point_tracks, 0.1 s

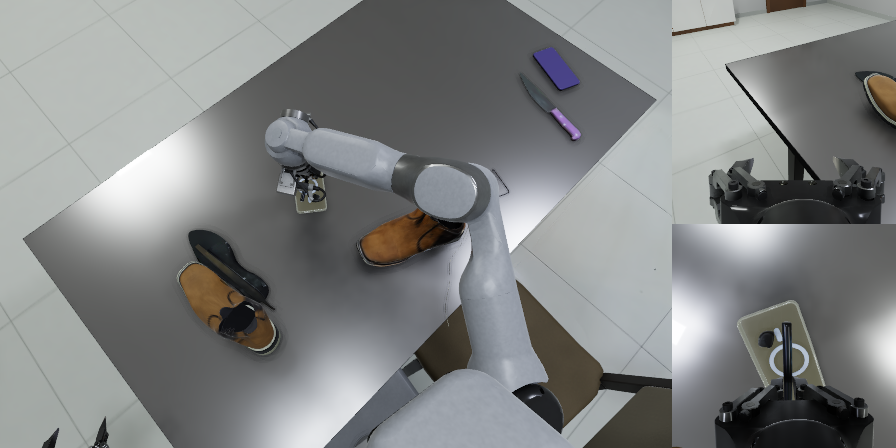R -75 -121 1182, 6 13 99, -98 -18 8, 10. L -498 394 888, -17 -49 85, 98 -20 8, 88. Camera 1104, 0 -39 -92
0: (301.1, 165.6, 1.064)
1: (312.9, 178.5, 1.181)
2: (301.6, 176.6, 1.184)
10: (60.2, 486.1, 0.786)
11: (109.2, 419.0, 0.893)
12: (52.9, 432.3, 0.884)

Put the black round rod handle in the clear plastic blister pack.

0: (300.6, 166.0, 1.063)
1: (310.3, 178.4, 1.181)
2: (302.8, 177.1, 1.182)
